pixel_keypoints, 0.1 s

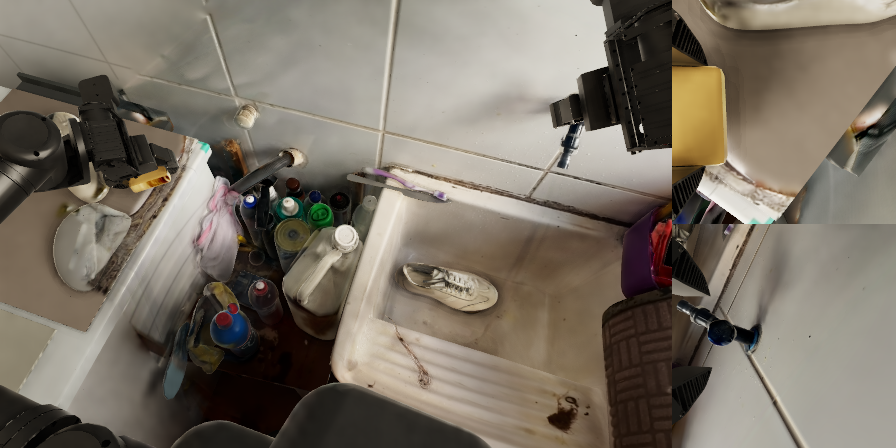R 310 -141 512, 30 -15 94, 92 -21 -33, 57. L -372 -96 860, -12 14 98, 93 -33 16, 78. Camera 751, 0 -45 -89

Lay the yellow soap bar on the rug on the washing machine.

R796297499727333498795308502 L294405509330424504301438511
